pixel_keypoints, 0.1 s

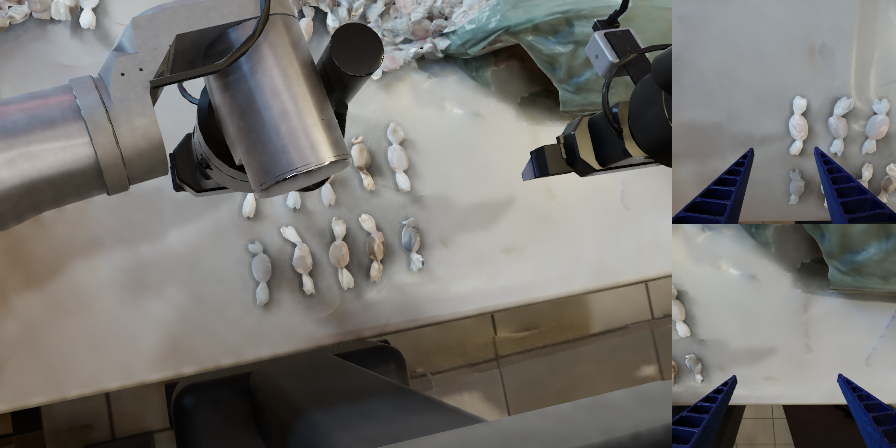R 258 -63 707, -23 10 97, 96 -16 25, 103. L -107 -45 675, -24 10 97, 96 -16 25, 62. Camera 718, 24 -10 -97

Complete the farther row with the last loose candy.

R807380500680428499780404501 L379424466432442480313467464
